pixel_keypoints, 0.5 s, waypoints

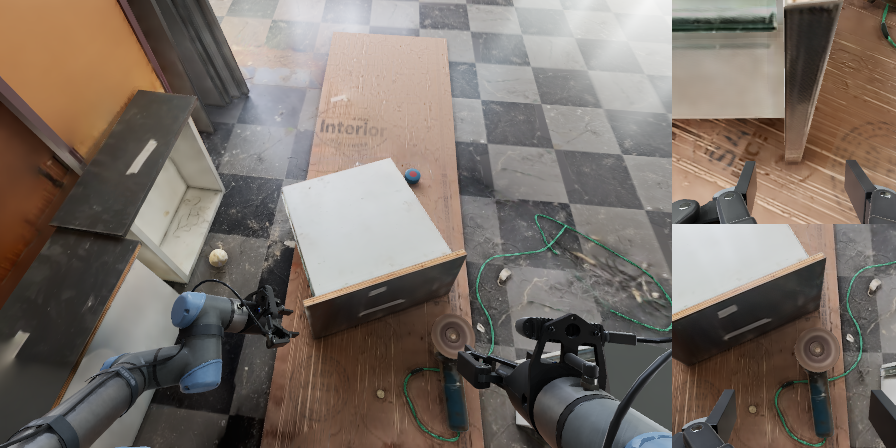R 247 200 517, 4 3 100, 99 9 -5, 88. L -120 272 920, 64 30 71, 31 74 -60, 61. Camera 1091, 0 -50 -87

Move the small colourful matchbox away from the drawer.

L439656587474677580468643572
